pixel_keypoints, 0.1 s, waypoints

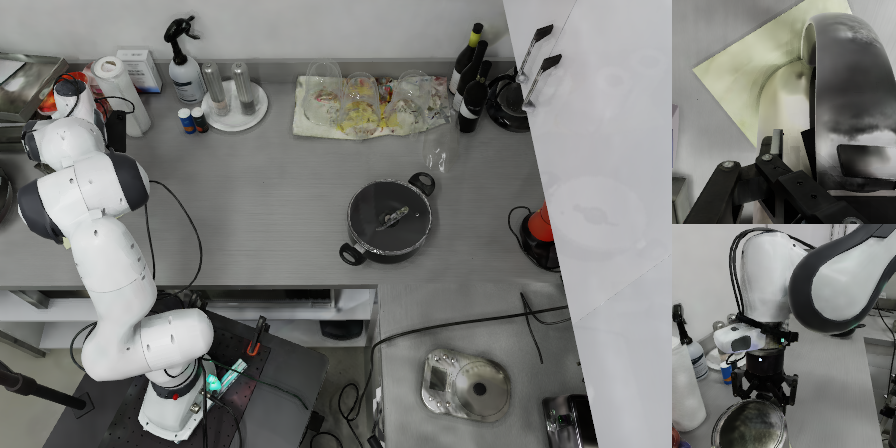R -693 -163 1546, -20 47 86, 16 88 -44, 71. Camera 1474, 0 -45 -89

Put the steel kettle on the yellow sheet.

R254381498264400497262435499
